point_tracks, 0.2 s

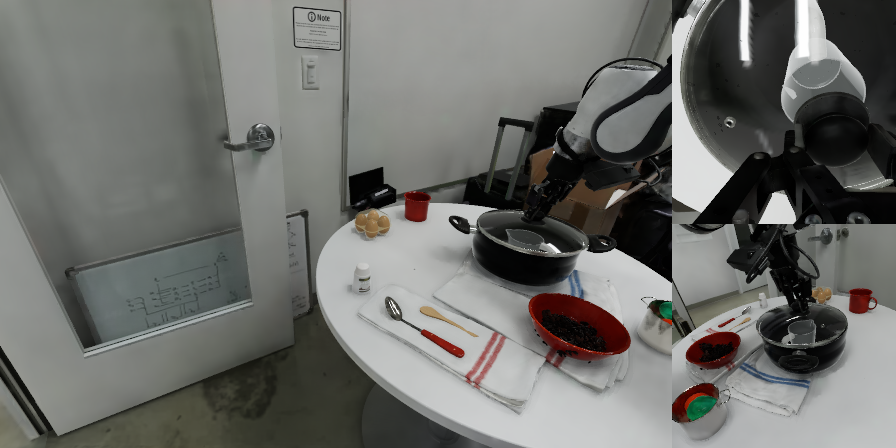R 493 -25 804, -11 77 63, -90 19 -38, 45. Camera 500, 1 -89 -46
0: (562.5, 171.6, 0.728)
1: (544.4, 211.6, 0.817)
2: (526.7, 216.2, 0.792)

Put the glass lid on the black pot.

0: (559.4, 173.9, 0.736)
1: (536.1, 214.4, 0.818)
2: (529.4, 216.2, 0.808)
